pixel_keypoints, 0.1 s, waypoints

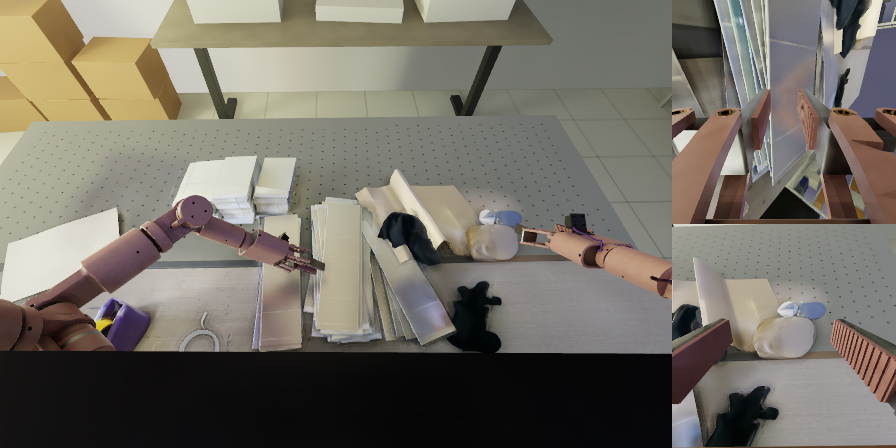R 445 9 712, -3 -23 97, 100 1 3, 81. L -52 111 811, 76 38 53, 65 -39 -65, 25. Base. Head 0 57. Camera 807, 0 -55 -84

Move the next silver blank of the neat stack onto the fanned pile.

R739530500676506500721506499 L438542497484561500475568494 B500500501 E500495
